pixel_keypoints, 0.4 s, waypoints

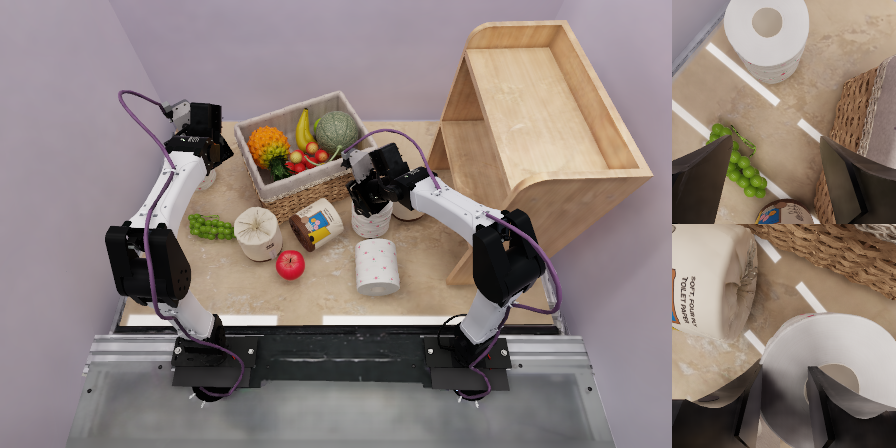R 68 -48 976, -50 4 86, 66 -63 41, 31. L -336 -161 934, -47 -21 86, 77 -57 29, 70. Camera 945, 0 -48 -88

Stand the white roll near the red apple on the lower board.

R556448412522452426527446413 L364390544364381538336414526
